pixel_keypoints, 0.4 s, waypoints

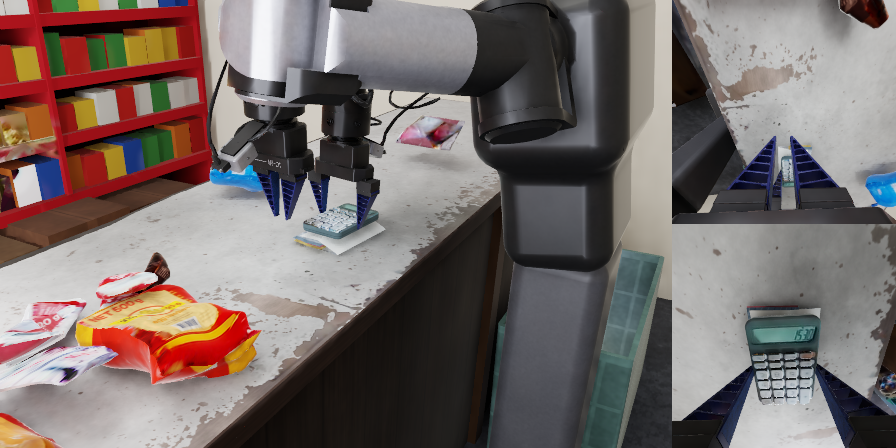R 11 -11 1151, -1 92 38, 77 25 -58, 84. L -85 -18 953, -1 92 39, -80 -24 56, 22. Camera 470, 1 -92 -39

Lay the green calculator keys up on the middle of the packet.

R506401500481480505532504495 L444371501436478500456488500
